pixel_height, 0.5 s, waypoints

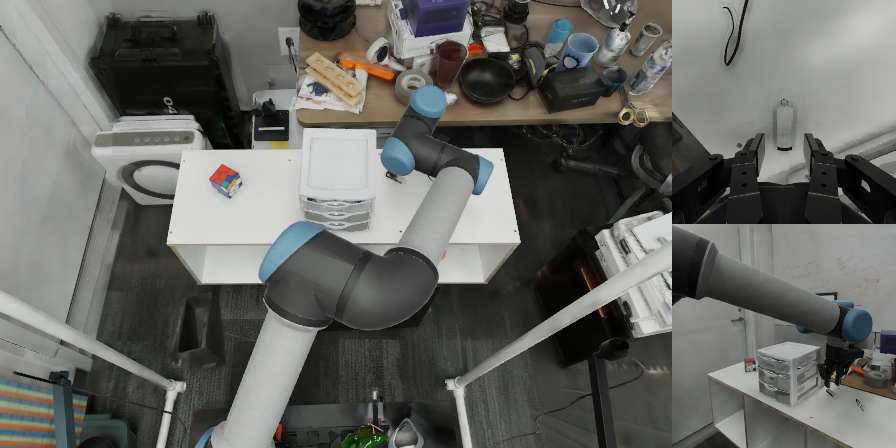R 157 1063 698, -11 99 7, -51 0 -86, 36. Camera 1116, -1 89 45, 100 1 0

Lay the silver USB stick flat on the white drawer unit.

R394173022500500500500
